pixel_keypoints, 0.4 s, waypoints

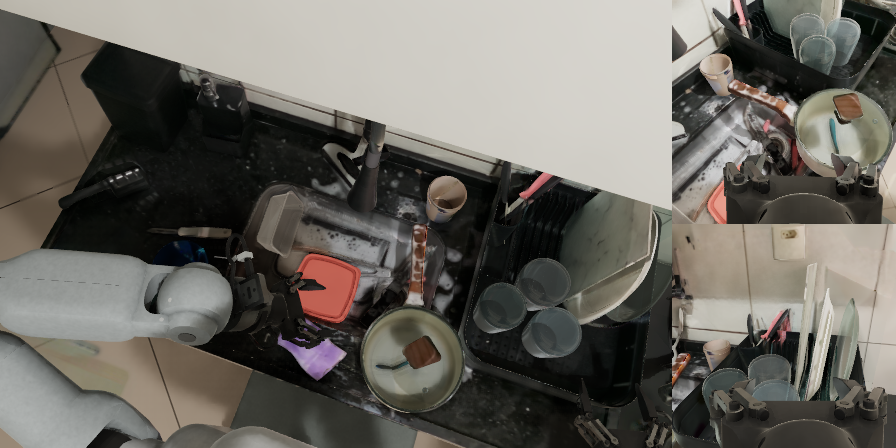R 445 261 876, 8 -74 67, 100 8 -3, 89. L -14 146 919, 62 12 78, 27 89 -36, 77. Camera 1164, 0 -37 -93

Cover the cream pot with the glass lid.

done
